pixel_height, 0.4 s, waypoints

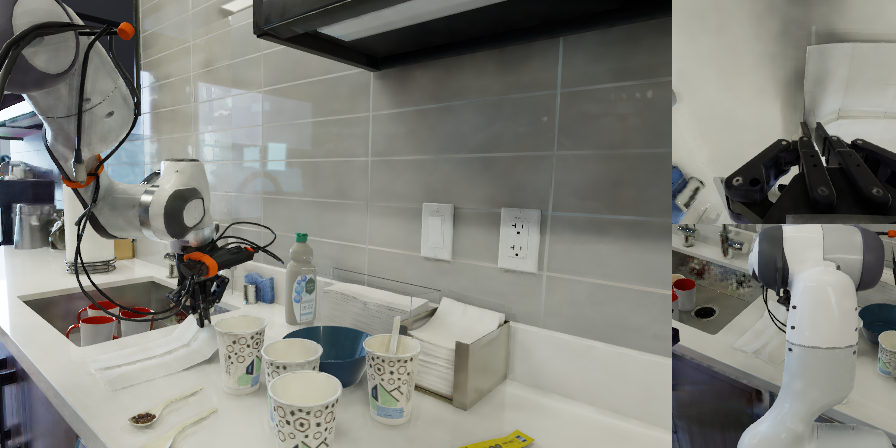R -278 307 917, 4 97 24, -72 19 -67, 9. Camera 365, 0 10 99, 100 -2 0

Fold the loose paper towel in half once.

R178282150531502468492
